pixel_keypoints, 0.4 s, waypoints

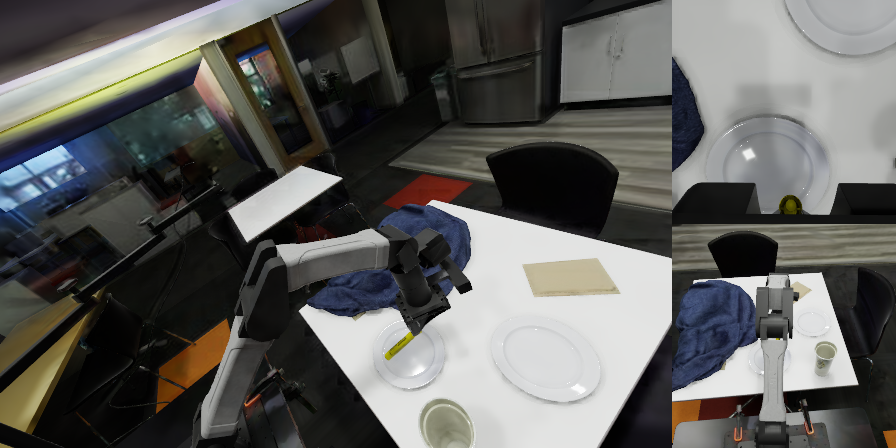R 178 242 618, 45 76 47, 11 47 -88, 15. Camera 692, -39 -77 -50

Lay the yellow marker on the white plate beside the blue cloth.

R559606537571646532576660544
